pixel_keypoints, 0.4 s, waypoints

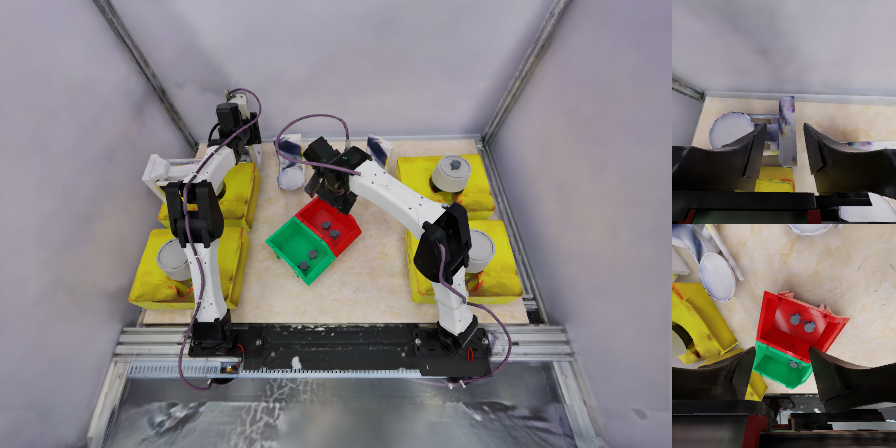R -25 -66 836, -7 4 100, 86 50 4, 81. L -304 -316 1013, -5 -58 81, 100 -5 3, 55. Camera 857, -3 -49 -87

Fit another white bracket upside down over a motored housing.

R503462457475425418501466476 L408386514424367512405369512
